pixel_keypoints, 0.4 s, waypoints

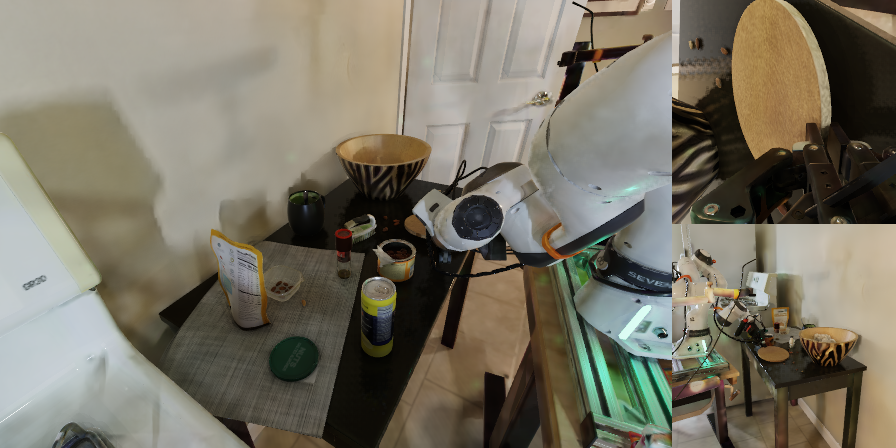R 260 35 819, 15 13 98, -4 99 -13, 12. Camera 508, -4 -85 -52

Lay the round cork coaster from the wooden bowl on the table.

R611513523602515519602527520
